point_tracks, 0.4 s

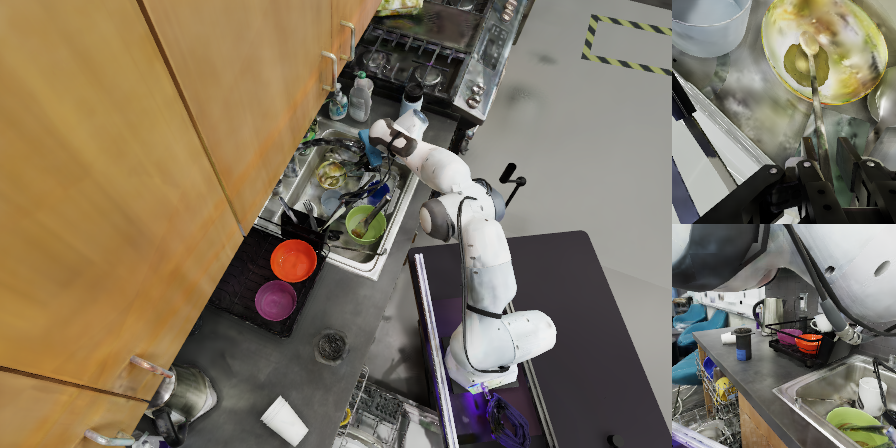R 88 -221 1655, -56 39 73, -34 -91 22, 22. Camera 1445, 0 -46 -89
0: (378.7, 150.6, 1.567)
1: (360.8, 171.4, 1.650)
2: (357.0, 161.8, 1.659)

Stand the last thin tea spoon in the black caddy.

0: (378.7, 150.5, 1.567)
1: (359.8, 168.8, 1.652)
2: (358.0, 164.2, 1.657)
